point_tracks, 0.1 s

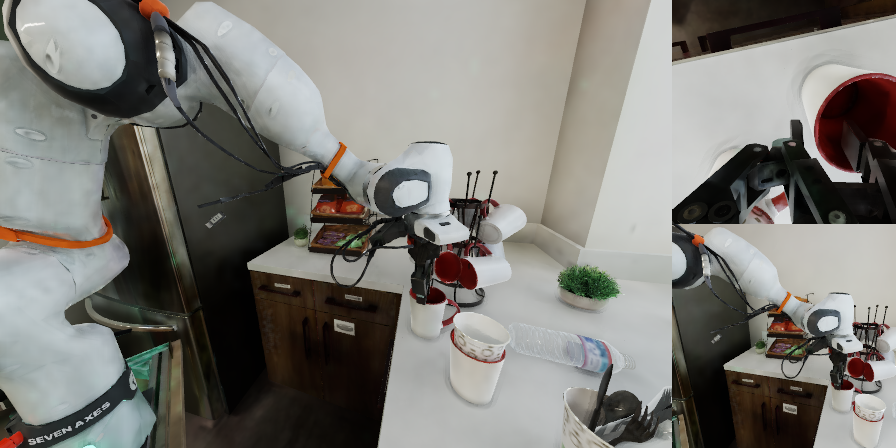R 211 171 524, 9 94 33, 55 -32 77, 35. Camera 446, -5 -96 -26
0: (425.0, 250.1, 0.484)
1: (420.3, 301.4, 0.503)
2: (425.5, 288.4, 0.545)

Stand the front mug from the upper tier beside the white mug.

0: (419.5, 229.8, 0.460)
1: (414.8, 284.4, 0.479)
2: (420.7, 272.1, 0.521)
